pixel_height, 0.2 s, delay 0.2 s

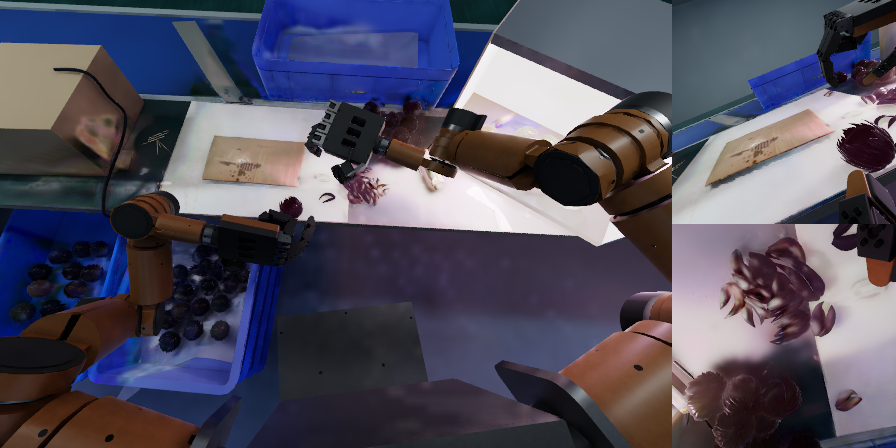R -9 652 470, -9 99 15, 50 17 -85, 58, tips -96 -73 150, -109 -132 153, -84 -150 151, -37 -90 43, -19 -109 36. L -140 658 272, 8 52 85, 95 -29 9, 91, tips -95 65 157, -132 160 151, -109 181 149, -36 90 43, -18 109 35. Base. Head 20 45. Camera 742, 1 93 38, 100 -1 0

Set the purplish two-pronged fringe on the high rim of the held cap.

R330160084500500500499i500500500m500500500r500500500l500500500 L281222078503499500499t500500500i500500500m500500500r500500500l500500499 B500500500
